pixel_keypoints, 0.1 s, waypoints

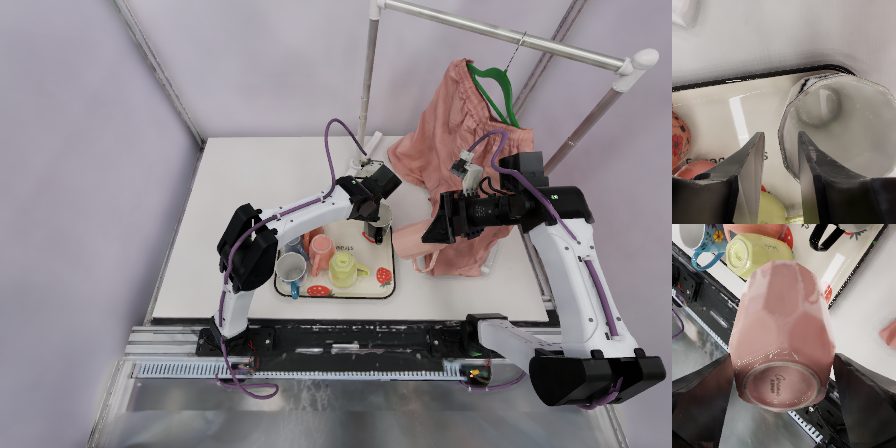R 222 20 662, -66 7 75, 74 -13 66, 75. L 82 -32 863, 11 -11 99, 98 15 -10, 24. Camera 856, -3 -49 -87

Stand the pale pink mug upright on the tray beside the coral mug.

R656508500593515521606510480 L510478444529474443511473454
